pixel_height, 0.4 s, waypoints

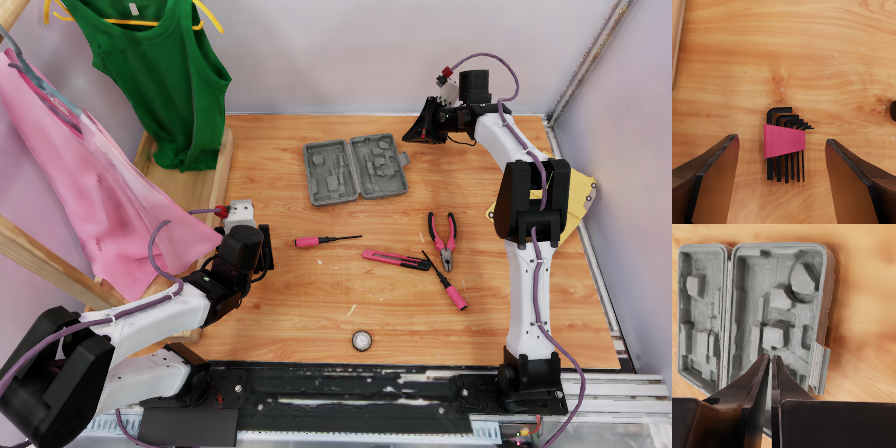R 166 758 701, -65 56 52, 73 65 21, 4. L -202 788 406, -7 53 85, 100 1 7, 57. Camera 854, -2 86 51, 100 2 0

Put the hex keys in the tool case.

R408136096500500500501 L256246059505498497501
